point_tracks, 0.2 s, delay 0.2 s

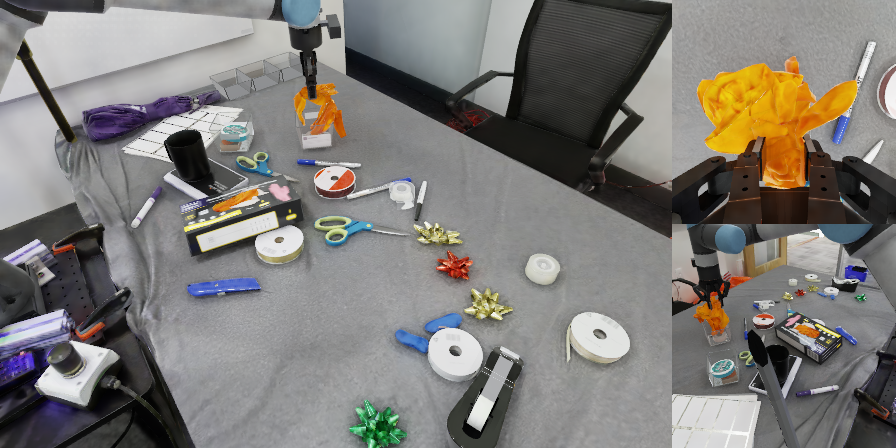R -62 -340 1040, 6 73 68, 11 67 -73, 28. Camera 614, -5 -73 -68
0: (306.2, 39.5, 0.958)
1: (310.9, 84.8, 1.057)
2: (312.1, 93.0, 1.022)

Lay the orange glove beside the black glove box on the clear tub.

0: (307.3, 47.7, 0.968)
1: (311.7, 92.8, 1.064)
2: (312.7, 99.3, 1.036)
